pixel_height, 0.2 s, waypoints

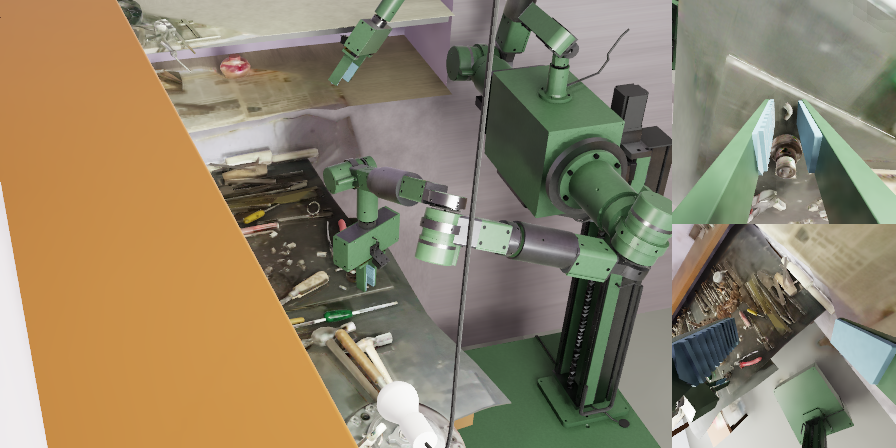R 13 940 1942, -55 83 -13, 31 35 88, 86. L 64 1207 1500, 1 100 0, -71 0 -70, 21. Camera 1220, 0 58 82, 100 0 0

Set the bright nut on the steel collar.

R342077279 L366274034499500500501
